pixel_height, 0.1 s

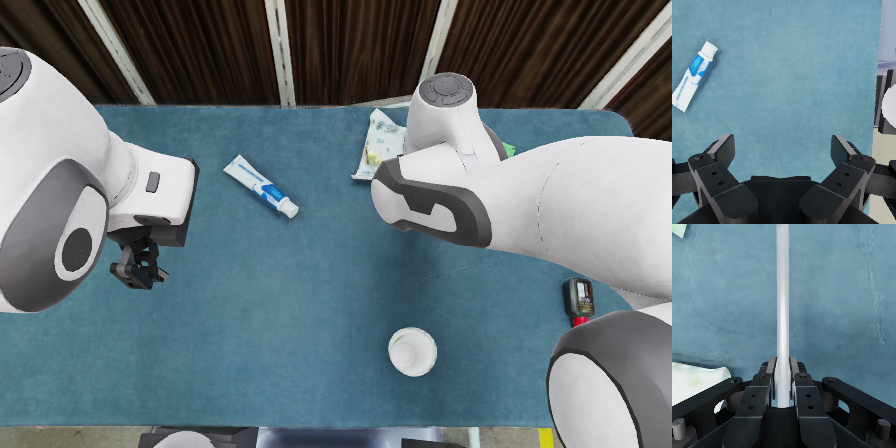R 175 785 351, 8 100 -4, 4 -4 -100, 11. L -221 555 185, 3 100 0, -7 0 -100, 85. Camera 872, 1 93 36, 100 -1 0

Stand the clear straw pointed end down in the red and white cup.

R421203098499499503499
